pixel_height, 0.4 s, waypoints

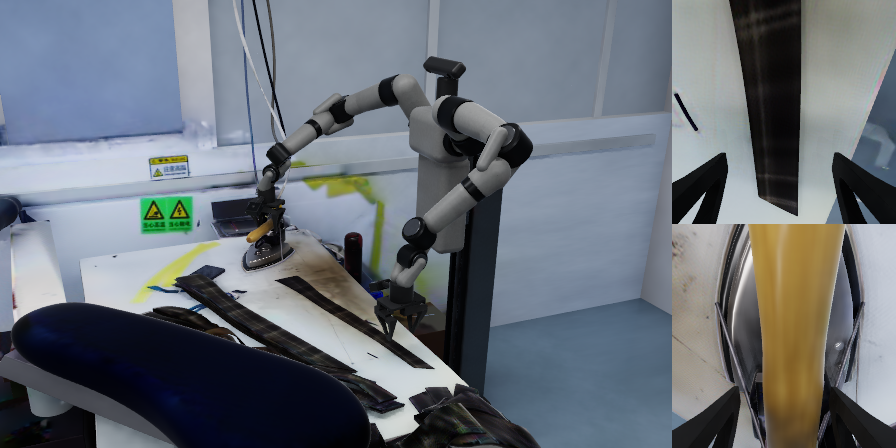R -221 736 1984, 1 100 0, -94 1 35, 56. L 156 787 1391, 1 100 0, 85 -1 52, 66. Camera 837, 0 34 94, 100 0 0

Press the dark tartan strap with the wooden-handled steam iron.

R267227102499499502499 L400337043500499502499
